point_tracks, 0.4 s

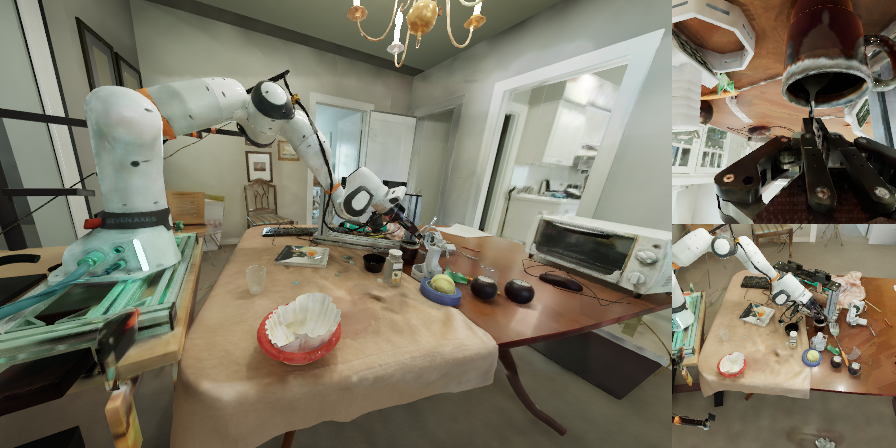R 314 45 803, 73 67 16, -2 -22 98, 8. Camera 323, 6 -97 -24
0: (397.0, 214.7, 0.783)
1: (420.0, 236.9, 0.789)
2: (417.0, 234.9, 0.817)

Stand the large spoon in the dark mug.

0: (397.0, 215.1, 0.784)
1: (422.1, 237.9, 0.775)
2: (415.7, 233.4, 0.834)
